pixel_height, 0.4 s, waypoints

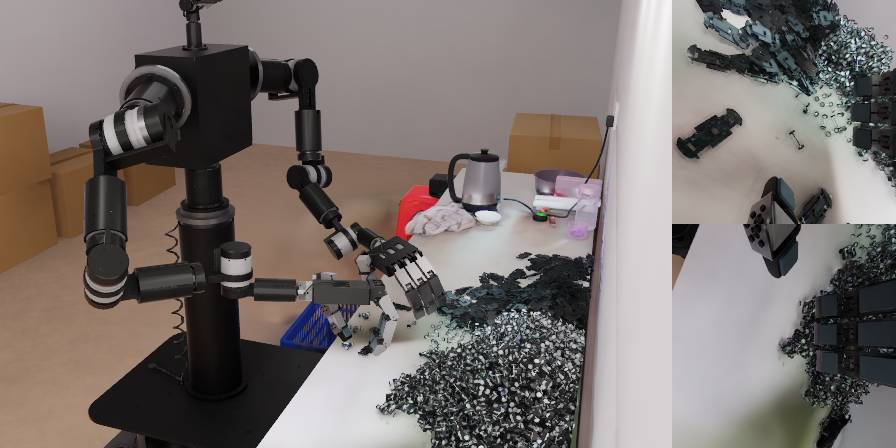R 52 791 1420, 0 99 -14, -80 8 59, 48, tips -109 -62 133, -112 -116 134, -89 -137 135, -65 -155 128. L 169 852 1708, 26 96 2, 84 -22 -50, 99, tips -109 49 141, -147 159 133, -122 180 133, -97 199 125. Camera 907, 0 34 94, 100 0 0

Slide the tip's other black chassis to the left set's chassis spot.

R359339115500500500499t500500500m500500500r500499500 L411292059517490481500t501500500i501499500m501499500r500500500
